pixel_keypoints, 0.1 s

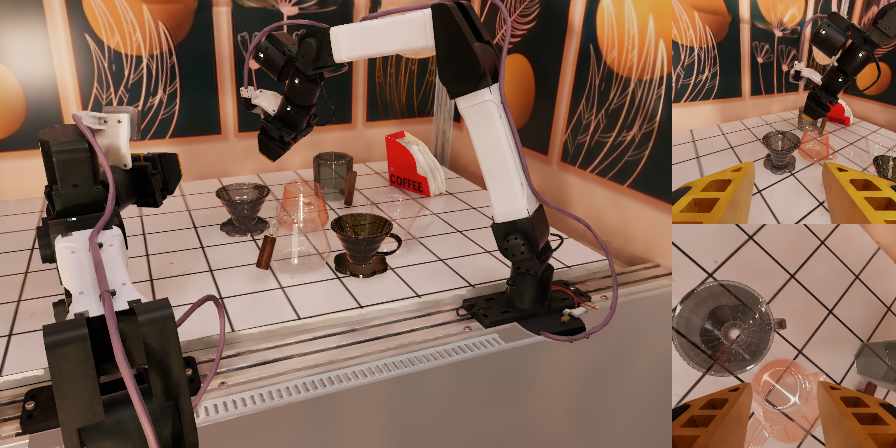R -111 -140 1103, -35 61 72, 48 -54 69, 42. L -258 -91 818, 26 -45 85, 96 4 -27, 42. Camera 467, 1 -92 -39

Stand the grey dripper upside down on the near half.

R433346468416437468427405473 L271457500341406499302406501
